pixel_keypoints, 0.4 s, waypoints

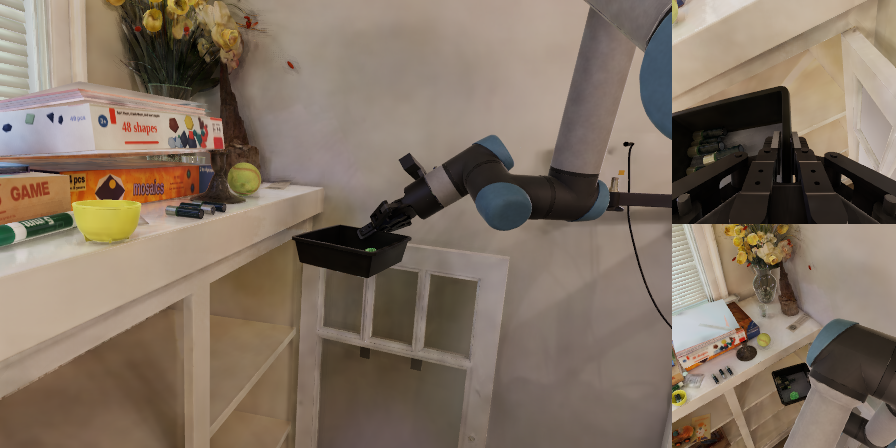R 67 15 878, -80 51 32, 48 20 85, 8. Camera 103, 6 -98 -18

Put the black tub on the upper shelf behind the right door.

R592583425536626431540627424
